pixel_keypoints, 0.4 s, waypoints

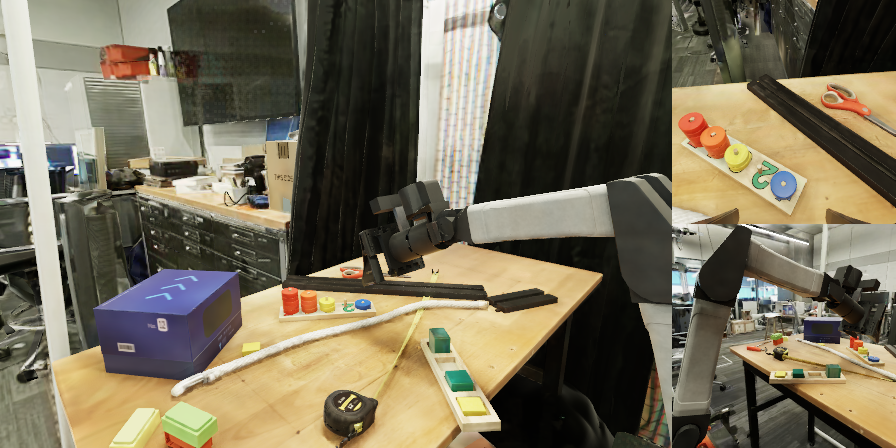R 93 113 769, -49 29 82, 82 -16 55, 74. Camera 393, -2 -97 -23

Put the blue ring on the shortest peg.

R596546452537575456571560459
